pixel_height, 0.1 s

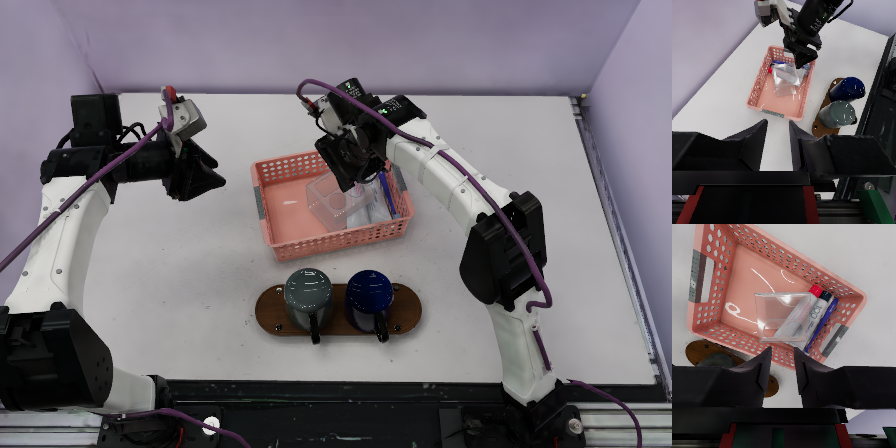R 20 801 582, -28 88 39, 79 -2 61, 37. L -203 687 518, 80 41 43, 47 0 -88, 33. Camera 952, -1 86 52, 100 1 0

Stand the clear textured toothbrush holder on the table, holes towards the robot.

R346176142501499503501 L215170265500500500501
